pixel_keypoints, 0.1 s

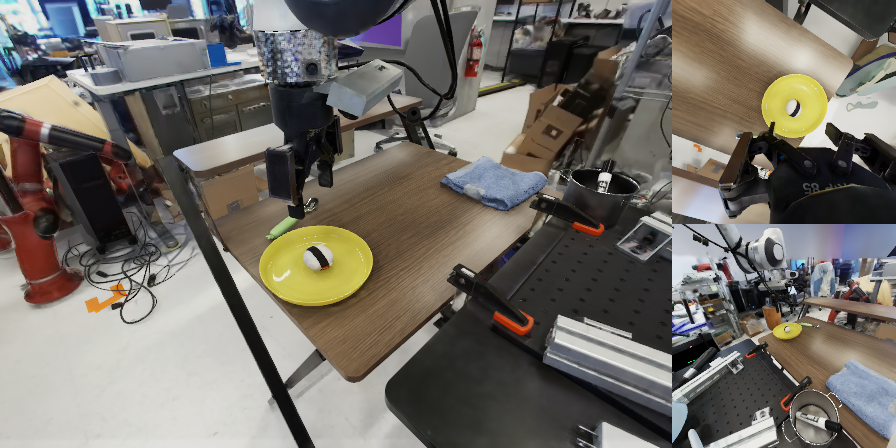R -33 -33 473, 5 81 58, -40 55 -73, 87. Camera 379, -4 -81 -58

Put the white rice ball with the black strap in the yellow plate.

done
